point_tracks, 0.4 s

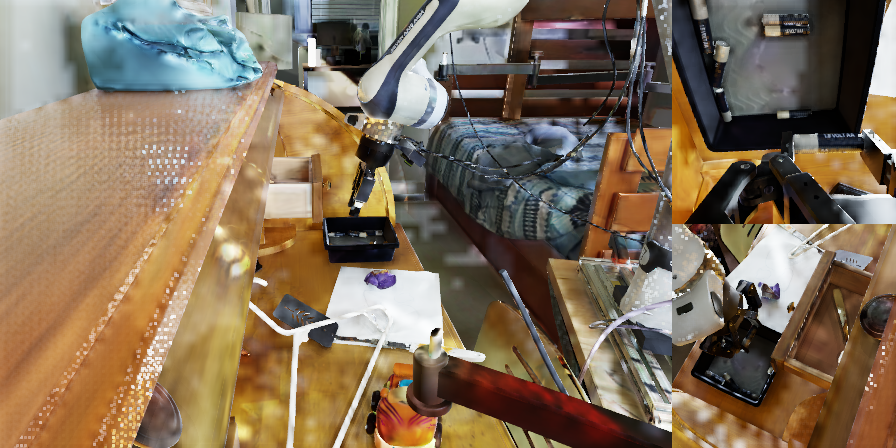R 40 -37 1095, -32 89 34, 2 36 -93, 49. Camera 512, 0 -92 -39
0: (371.5, 158.5, 1.054)
1: (352.7, 202.8, 1.127)
2: (354.4, 212.7, 1.063)

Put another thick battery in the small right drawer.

0: (387.5, 124.2, 0.987)
1: (350.0, 167.3, 1.031)
2: (351.3, 170.9, 1.006)
